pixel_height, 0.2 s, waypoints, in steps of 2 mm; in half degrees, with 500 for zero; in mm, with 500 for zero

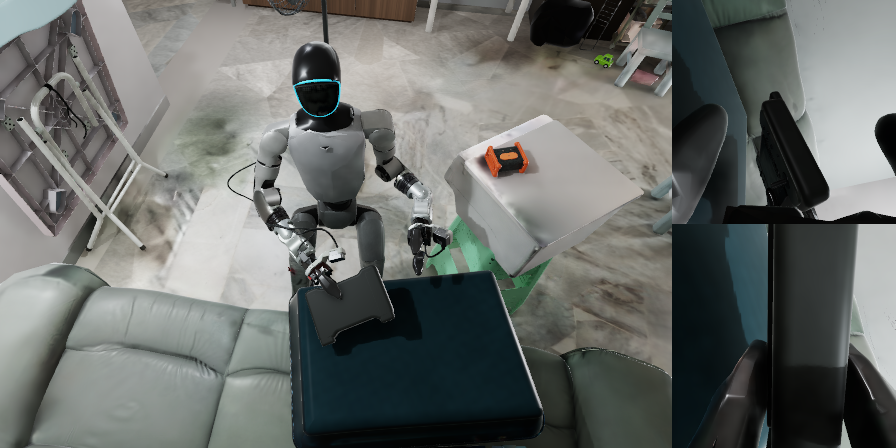R 3 928 393, 65 10 -76, -22 -92 -31, 33. L 209 887 470, -20 -8 -98, -24 -96 13, 78. Camera 1760, 0 83 55, 100 0 0

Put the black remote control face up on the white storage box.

R337292425509491469467 L417261437500500500501
